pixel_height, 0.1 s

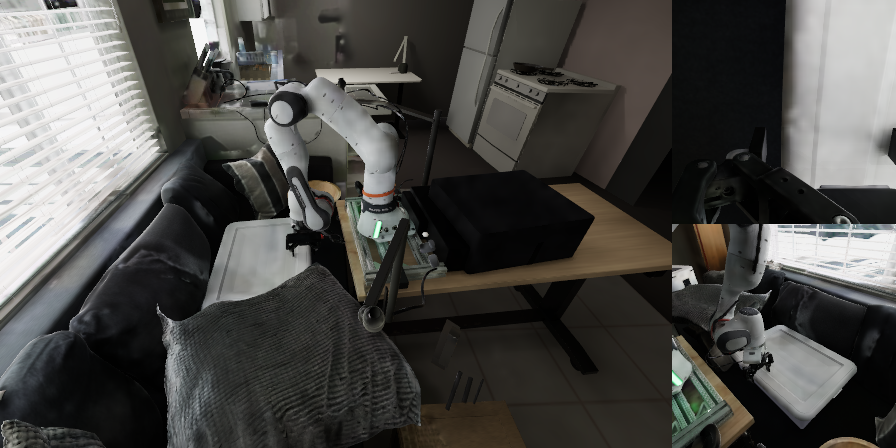R -142 933 1044, 0 100 0, -99 0 -10, 87. Camera 1078, 0 59 81, 100 0 0

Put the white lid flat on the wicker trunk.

R305255146500500500460
